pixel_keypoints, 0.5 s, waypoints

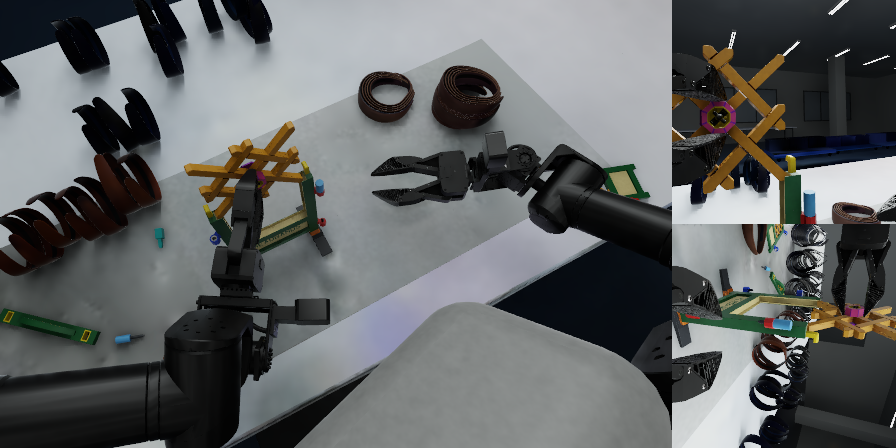R 79 -78 770, -98 7 16, -3 -97 25, 32. L -124 -64 607, 6 -93 37, -3 37 93, 32. Camera 872, 0 -38 -93

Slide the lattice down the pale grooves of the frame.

R605431500542457501540422499 L407552509420444485418435534
